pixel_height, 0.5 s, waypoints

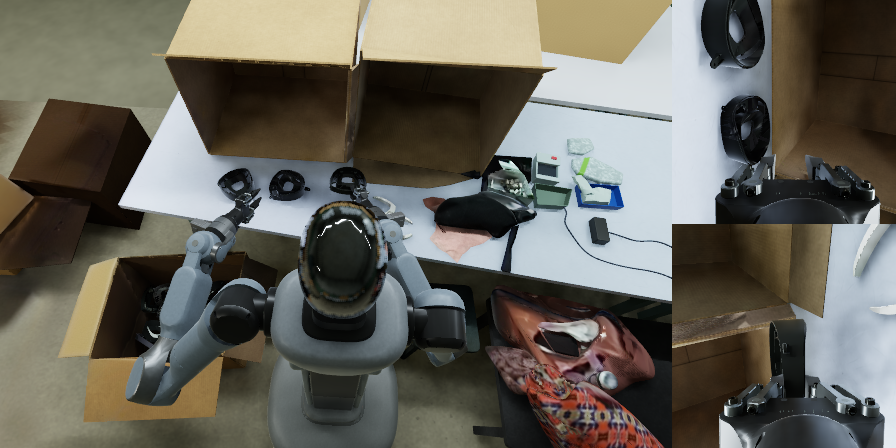R 67 1106 716, -31 45 84, -4 88 -48, 21. L -248 1072 669, 38 39 84, 2 -91 41, 34. Camera 1242, 1 89 46, 100 -1 0

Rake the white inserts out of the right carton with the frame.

R337191116512483497479 L259195170500500500501
